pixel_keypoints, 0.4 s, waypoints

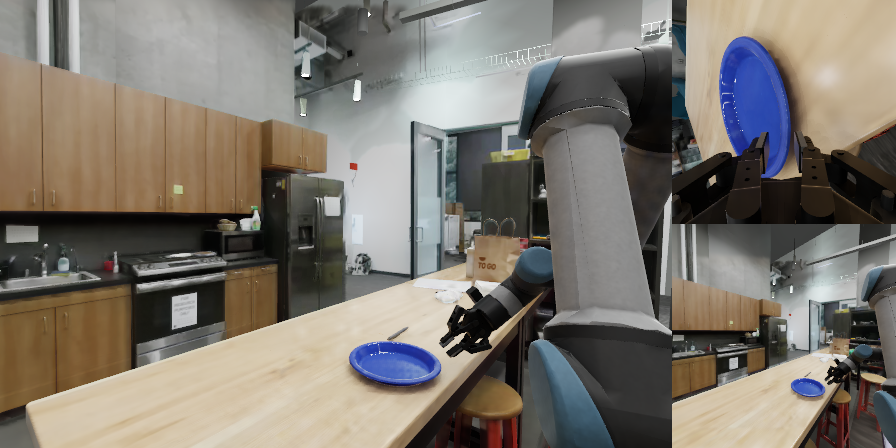R 284 302 805, -79 61 -5, 61 79 7, 25. Camera 386, 2 -100 -4

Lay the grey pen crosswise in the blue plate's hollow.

R626585566597637568615651557
